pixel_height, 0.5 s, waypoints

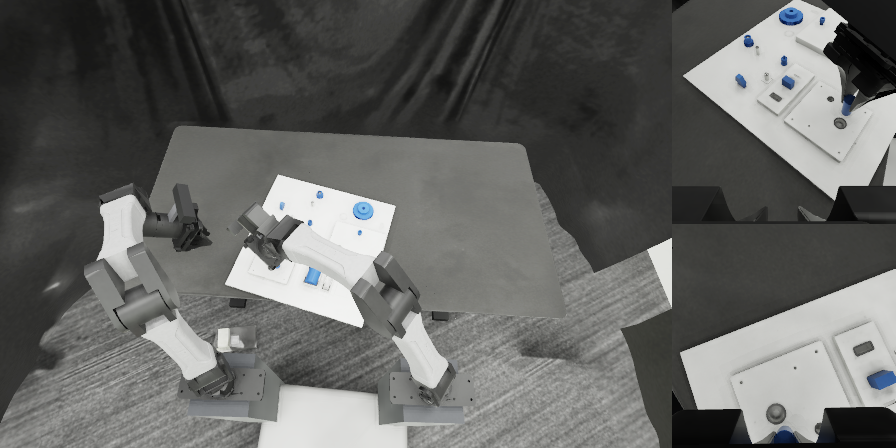R -152 900 390, -36 89 30, 62 -1 78, 13. L -326 855 432, 71 65 28, 37 -1 -93, 26. Camera 961, 1 87 49, 100 -1 0

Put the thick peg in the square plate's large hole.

R272262057500497502487 L206239107500500500499
